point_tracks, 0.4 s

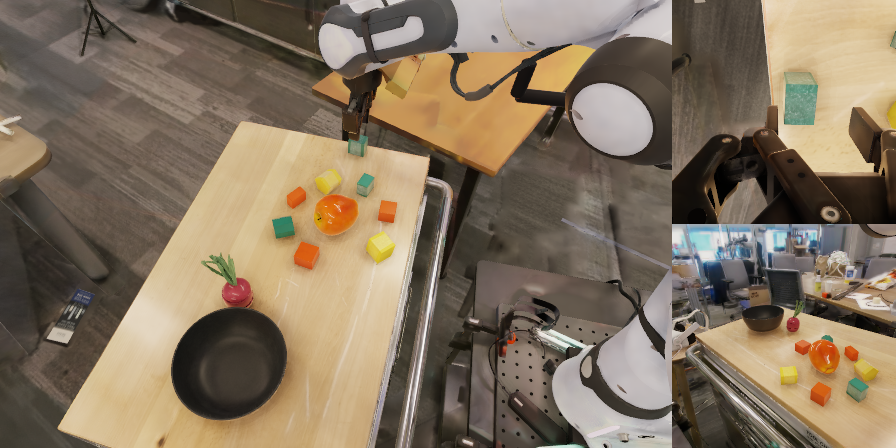R 48 -203 943, 0 59 81, -36 76 -55, 55. Camera 722, 0 -59 -81
0: (361.8, 78.8, 0.845)
1: (364.8, 116.1, 0.963)
2: (352.8, 139.0, 0.922)

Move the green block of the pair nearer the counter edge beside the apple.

0: (362.0, 77.3, 0.851)
1: (364.9, 114.4, 0.969)
2: (352.9, 137.3, 0.927)
